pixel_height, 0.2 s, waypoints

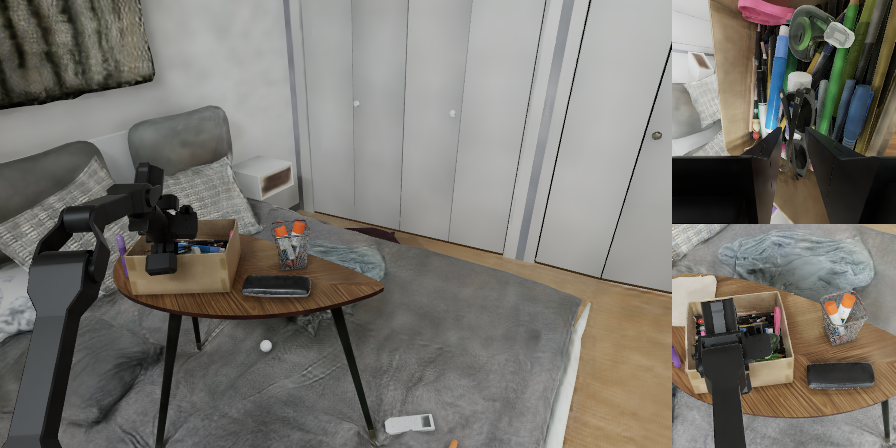R -396 468 913, -2 75 66, 11 66 -74, 21. Camera 572, -1 42 91, 100 1 0

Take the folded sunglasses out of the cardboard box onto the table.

R175247095500500500501
